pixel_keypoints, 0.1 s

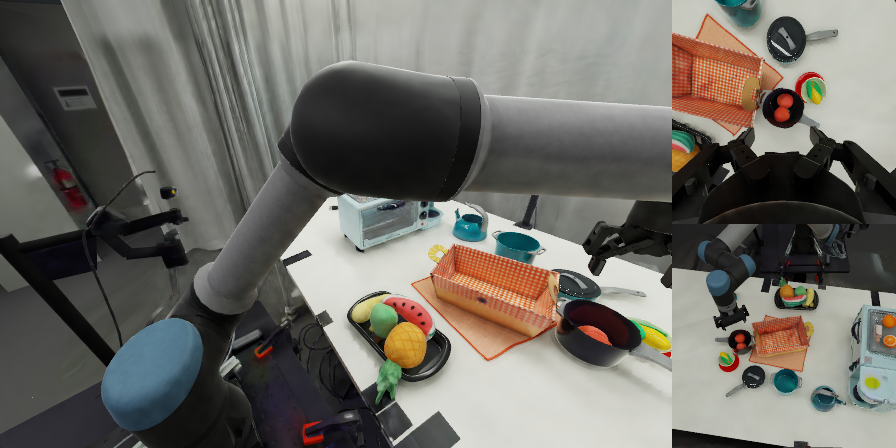R 529 94 437, 10 87 47, 89 14 -44, 85. Camera 558, -10 -87 -48

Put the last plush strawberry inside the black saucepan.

done
